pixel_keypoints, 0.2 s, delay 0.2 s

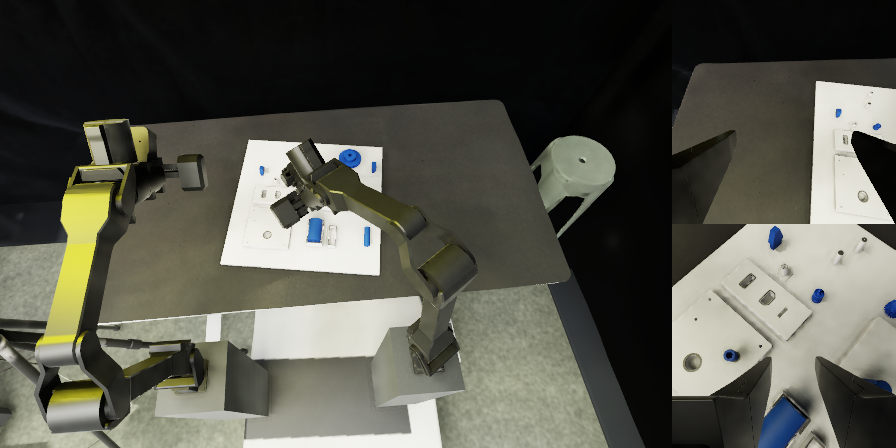R -75 -61 911, -32 1 95, 79 -55 28, 32. L -328 -111 738, -4 -35 93, 100 -5 3, 86. Camera 865, 0 -47 -88

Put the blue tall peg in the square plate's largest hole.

R493450504468464504488446505 L305438500
